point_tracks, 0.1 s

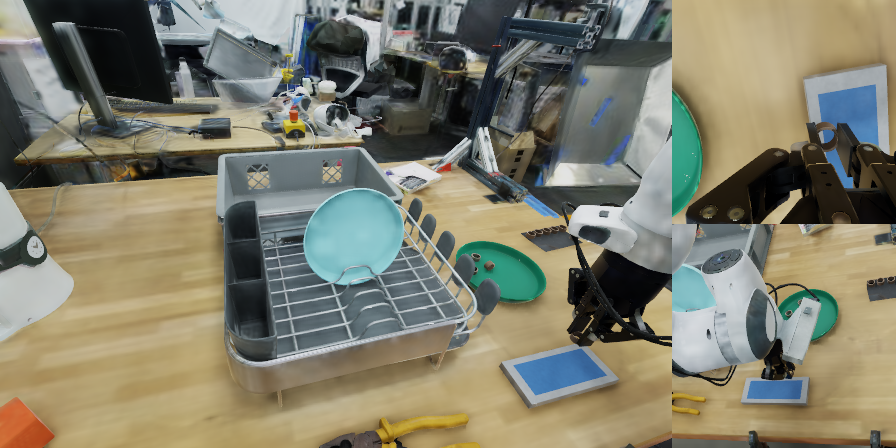R 391 174 517, -4 82 57, 7 58 -81, 19. Camera 480, 5 -81 -58
0: (623.4, 279.0, 0.448)
1: (573.9, 323.3, 0.533)
2: (590.7, 344.0, 0.502)

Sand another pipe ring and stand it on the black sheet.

0: (643.5, 292.7, 0.433)
1: (592.7, 340.6, 0.511)
2: (601.5, 352.1, 0.495)
